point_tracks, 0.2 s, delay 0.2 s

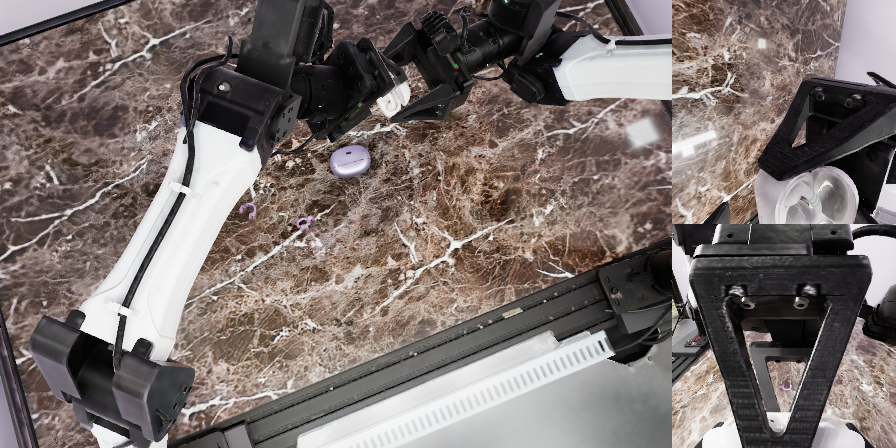R 63 -166 620, -89 45 -5, -45 -87 20, 69. L 55 -162 612, 69 -17 70, 58 -44 -69, 67. Camera 766, 0 -18 -98
0: (470.4, 51.2, 0.626)
1: (403.1, 121.2, 0.611)
2: (370.2, 63.6, 0.629)
10: (309.2, 92.2, 0.528)
11: (403.5, 70.6, 0.582)
12: (358.7, 114.1, 0.642)

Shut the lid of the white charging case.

0: (471.2, 50.7, 0.624)
1: (402.3, 118.7, 0.609)
2: (371.5, 63.2, 0.625)
10: (275.7, 118.6, 0.539)
11: (374.9, 83.4, 0.577)
12: (339.4, 124.7, 0.645)
